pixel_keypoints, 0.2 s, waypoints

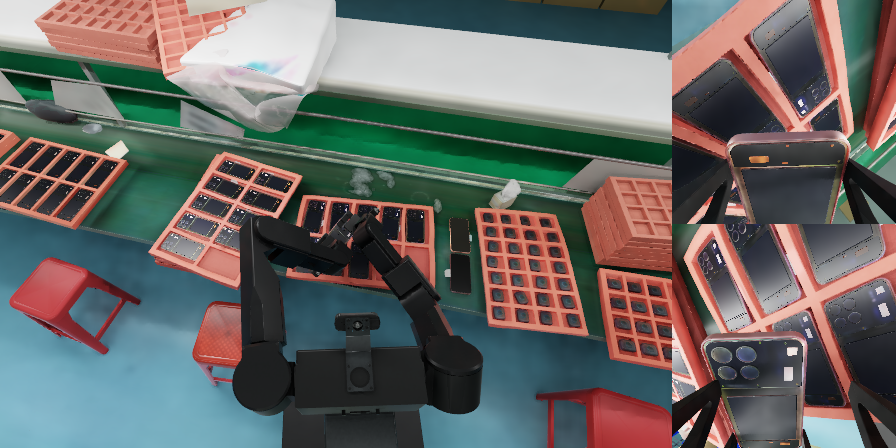R 53 36 1355, -36 19 91, 72 68 14, 97. L -29 100 1339, -26 5 96, -71 -69 -15, 77. Camera 1312, -2 -54 -84

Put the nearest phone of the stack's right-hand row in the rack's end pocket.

R526507504500498503524533504 L503545505489536508499552502
